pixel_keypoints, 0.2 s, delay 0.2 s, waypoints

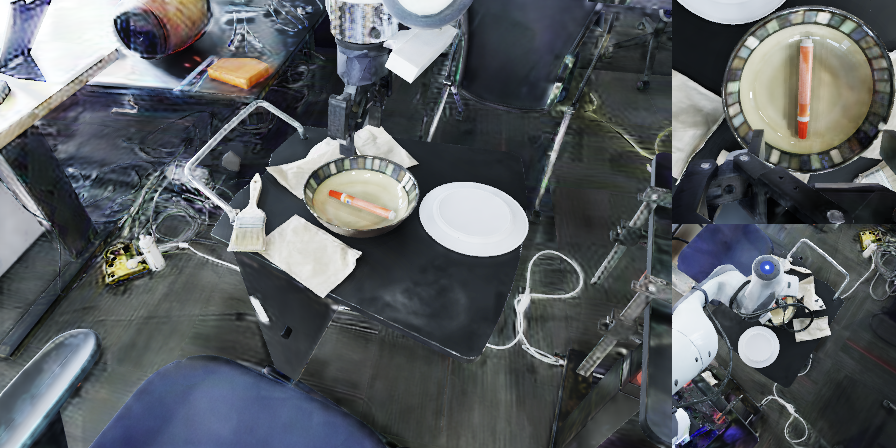R 41 -132 685, 3 71 70, -52 61 -60, 88. Camera 553, -2 -71 -71

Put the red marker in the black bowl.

done
